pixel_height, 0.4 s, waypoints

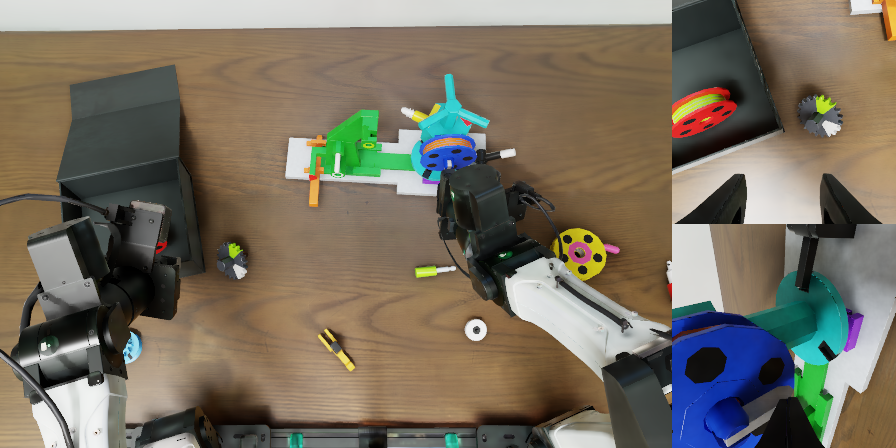R 161 797 349, -9 61 78, 1 79 -62, 0. L -237 704 193, 8 82 56, 99 1 -16, 34. Camera 915, -2 94 33, 100 2 0

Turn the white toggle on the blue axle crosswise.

R447175123502498500500 L163263211501501499500
